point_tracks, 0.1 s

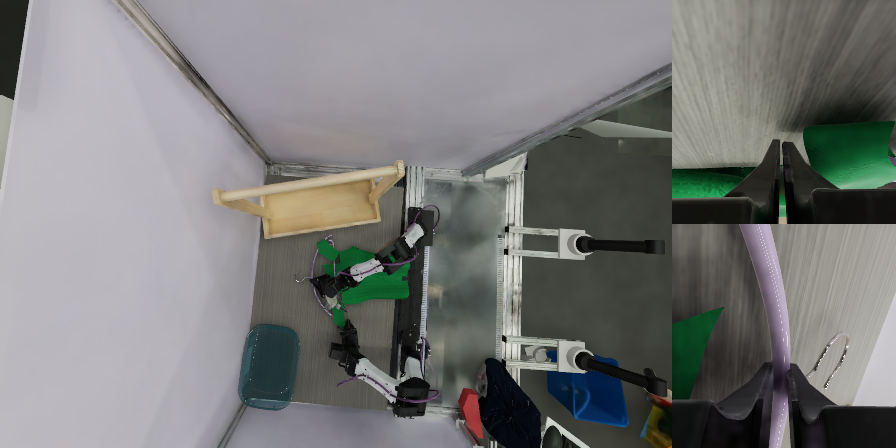R -112 283 1221, -72 34 61, -63 6 -78, 10. L 61 485 1210, 0 -17 99, -100 8 1, 0. Camera 1258, 0 -6 -100
0: (330.4, 276.2, 1.148)
1: (315.4, 280.7, 1.232)
2: (311.1, 282.2, 1.209)
10: (349.8, 338.5, 1.092)
11: (346.4, 323.3, 1.211)
12: (350.5, 323.0, 1.210)

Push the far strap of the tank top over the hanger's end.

0: (330.4, 276.2, 1.148)
1: (314.7, 281.0, 1.228)
2: (311.9, 282.0, 1.213)
10: (347.3, 340.2, 1.089)
11: (343.9, 324.7, 1.207)
12: (348.0, 324.5, 1.207)
